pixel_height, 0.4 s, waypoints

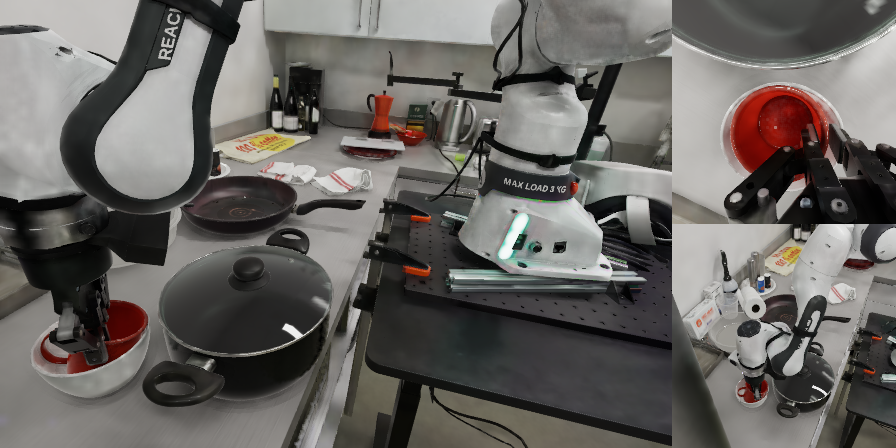R -270 348 303, -1 100 0, 35 0 -94, 18. Camera 434, 3 46 89, 100 -7 0

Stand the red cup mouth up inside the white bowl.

R099348088500500500499
